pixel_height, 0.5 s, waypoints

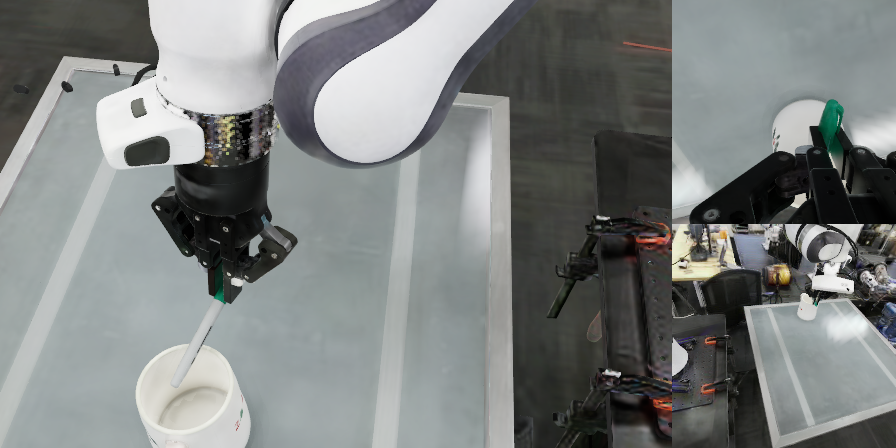R -101 568 359, -8 98 -17, 90 0 -44, 12. Camera 719, 0 80 60, 100 0 0

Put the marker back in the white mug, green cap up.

R220290160504499498488
